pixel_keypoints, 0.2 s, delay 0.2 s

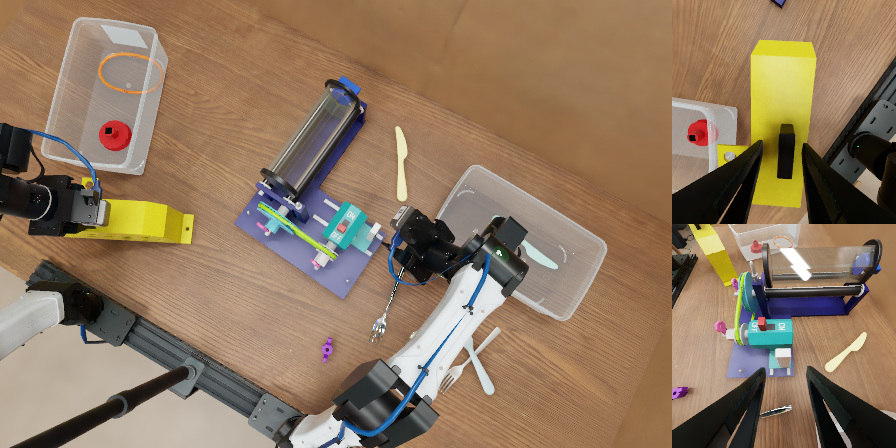R 106 21 803, -62 -31 72, 58 -81 14, 44. L -452 -16 814, 26 17 95, -5 99 -16, 39. Camera 959, 0 -16 -99

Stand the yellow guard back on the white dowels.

R611554500547541499569494500 L200470510255516509261465509
